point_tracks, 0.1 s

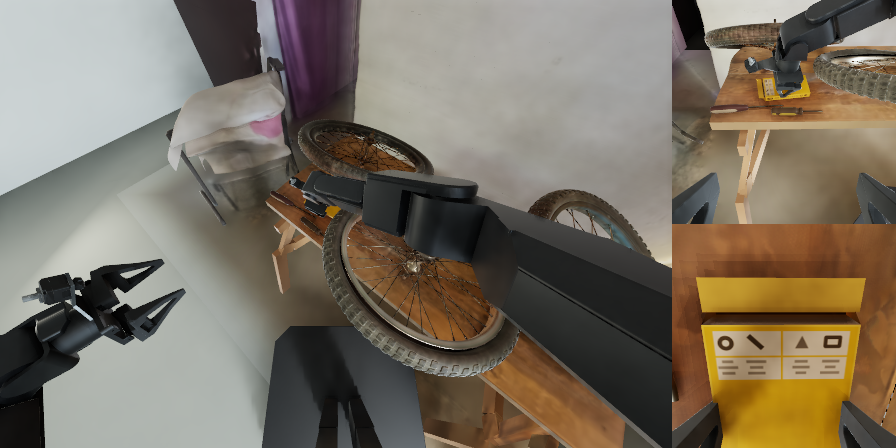R -36 -73 720, 9 15 99, 47 -88 9, 62. L -307 100 384, 64 -47 60, 74 57 -35, 79. Base. Camera 619, 0 -50 -87
0: (319.4, 192.2, 0.601)
1: (319.5, 213.2, 0.716)
2: (330.9, 192.1, 0.723)
10: (74.2, 330.5, 0.311)
11: (179.7, 298.1, 0.367)
12: (154.0, 261.7, 0.401)
base: (0.000, 0.000, 0.000)

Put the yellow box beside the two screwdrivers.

0: (318.2, 192.4, 0.602)
1: (318.8, 212.7, 0.716)
2: (329.5, 192.9, 0.723)
10: (74.2, 330.6, 0.311)
11: (179.8, 298.4, 0.366)
12: (153.8, 261.5, 0.401)
